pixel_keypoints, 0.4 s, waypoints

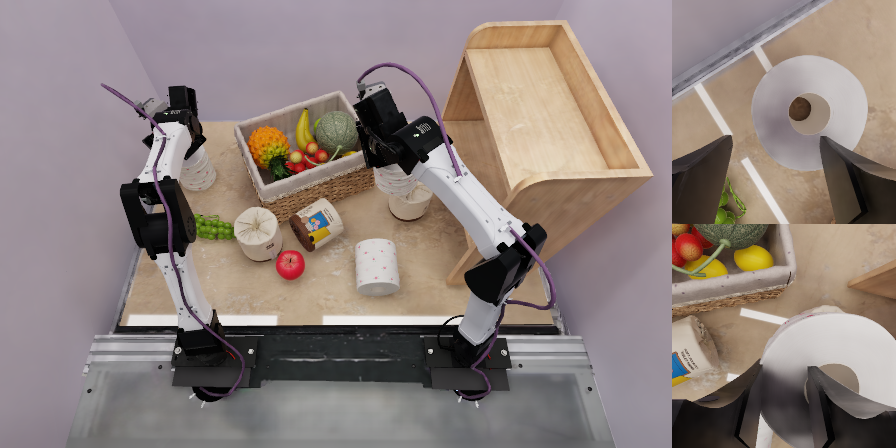R 100 -160 830, -3 -31 95, 96 -27 -6, 31. L -431 -190 1013, -61 2 80, 52 -75 42, 70. Camera 945, 0 -48 -88

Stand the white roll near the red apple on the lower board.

R543364504553337480562335474 L355381492352377492328412487
